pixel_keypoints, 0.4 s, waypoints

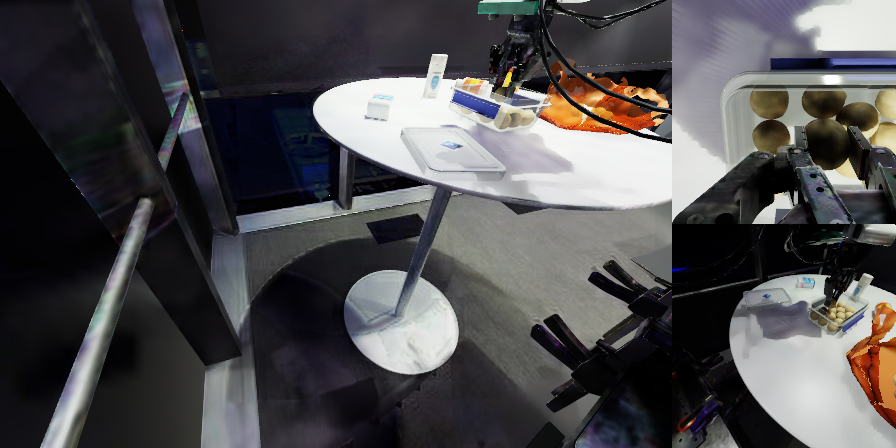R 406 -322 651, -4 79 62, -37 -59 72, 34. Camera 226, 4 -77 -64

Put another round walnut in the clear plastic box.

R685225516665314537659311498
